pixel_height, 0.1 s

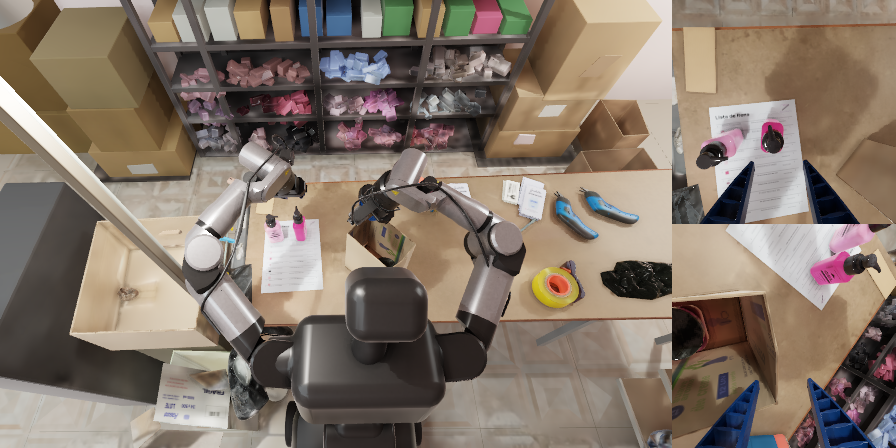R 72 944 600, -29 93 22, -62 -36 70, 42. L -159 953 665, 9 94 34, 100 -9 -3, 42. Camera 1209, -2 86 51, 100 2 0

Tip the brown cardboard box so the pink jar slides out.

R361214262501493496501 L293197256500500500501
